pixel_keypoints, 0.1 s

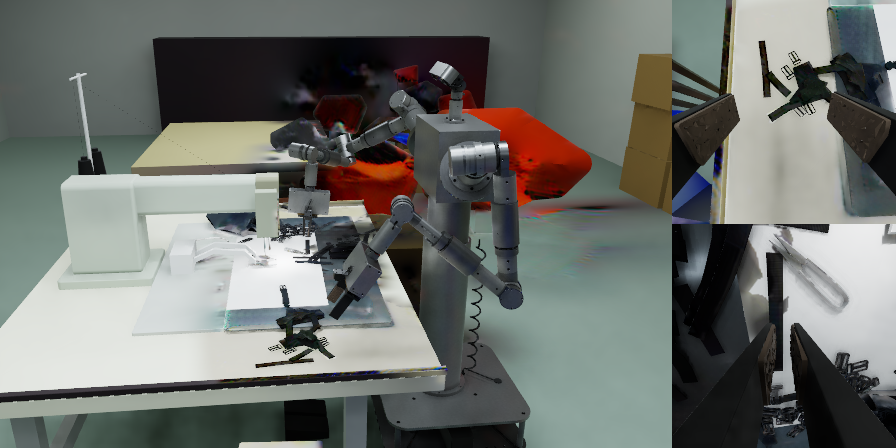R -110 32 2193, -9 95 29, -99 -7 -8, 11. L -4 207 1508, -56 79 24, -9 -35 93, 78. Camera 839, 0 -94 -34

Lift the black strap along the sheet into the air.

R471466521474511523468511524 L525567500
